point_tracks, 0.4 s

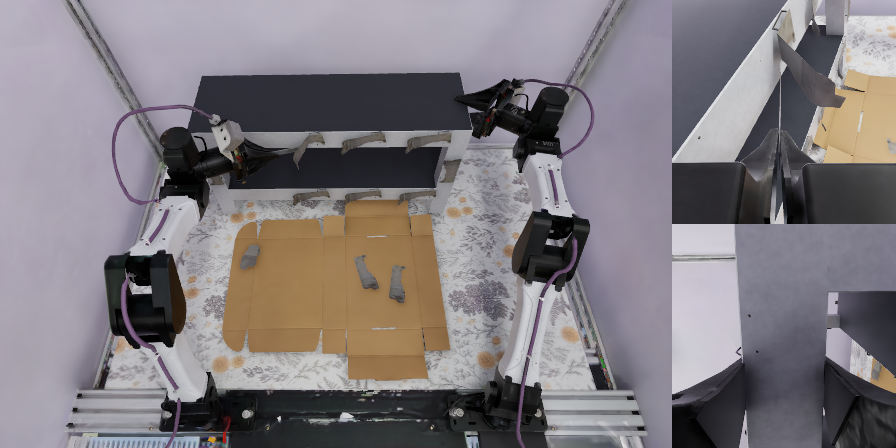R 285 -270 948, -81 -49 32, 2 52 85, 50. L -138 -152 895, 93 -31 18, 36 88 -32, 2. Camera 977, -2 -52 -85
0: (508.3, 128.8, 0.910)
1: (463.1, 95.2, 0.918)
2: (455.8, 118.3, 0.977)
10: (218.8, 170.3, 0.873)
11: (274.3, 158.5, 0.892)
12: (271.3, 150.3, 0.899)

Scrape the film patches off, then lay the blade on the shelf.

0: (508.0, 129.7, 0.912)
1: (460.2, 104.0, 0.939)
2: (457.4, 113.3, 0.963)
10: (222.0, 168.2, 0.852)
11: (278.1, 154.4, 0.875)
12: (274.8, 145.7, 0.875)
